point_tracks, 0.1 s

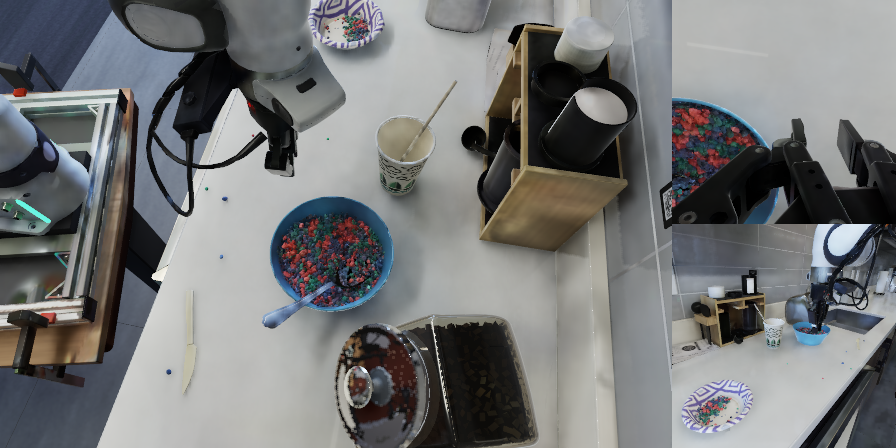R -68 -91 650, 0 44 90, 9 -90 44, 30. Camera 651, -1 -45 -90
0: (279.6, 104.6, 0.542)
1: (286.1, 175.7, 0.639)
2: (290.9, 146.5, 0.661)

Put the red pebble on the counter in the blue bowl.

0: (254.7, 76.4, 0.561)
1: (266.0, 149.8, 0.657)
2: (271.8, 122.8, 0.679)
